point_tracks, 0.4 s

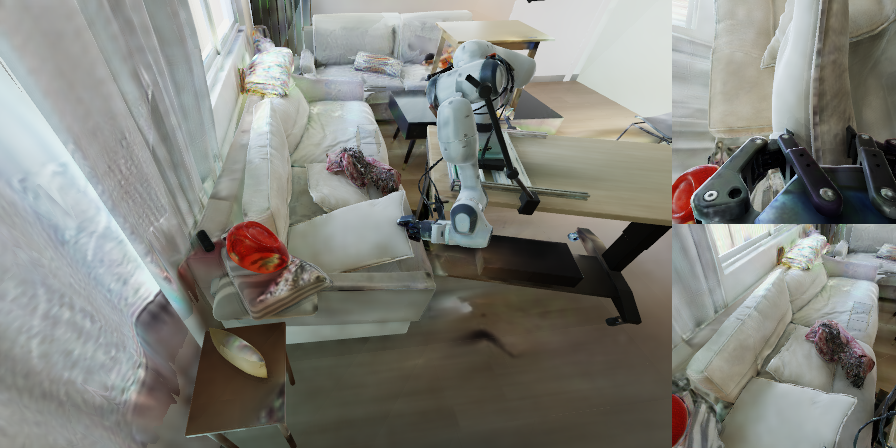R 239 10 1210, -82 -12 57, 37 64 67, 46. Camera 1098, 0 -71 -71
0: (424.9, 230.2, 1.142)
1: (393.4, 221.1, 1.188)
2: (397.4, 231.6, 1.232)

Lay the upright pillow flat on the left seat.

0: (423.8, 243.4, 1.204)
1: (396.1, 235.3, 1.268)
2: (397.7, 239.4, 1.287)
